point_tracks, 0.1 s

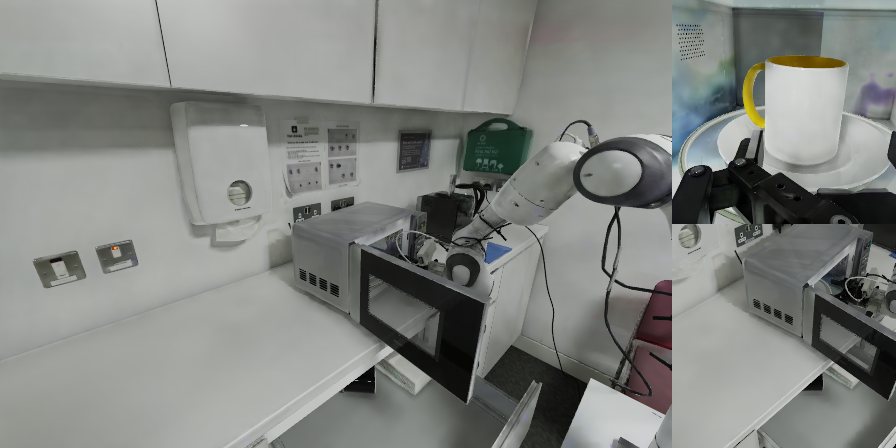R 154 135 947, -86 -14 50, 52 -30 80, 88. Camera 534, -1 -95 -31
0: (414.1, 270.4, 0.888)
1: (373.7, 269.2, 0.904)
2: (385.5, 256.6, 0.991)

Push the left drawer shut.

0: (434.6, 269.4, 0.849)
1: (392.8, 268.2, 0.860)
2: (400.6, 256.1, 0.942)
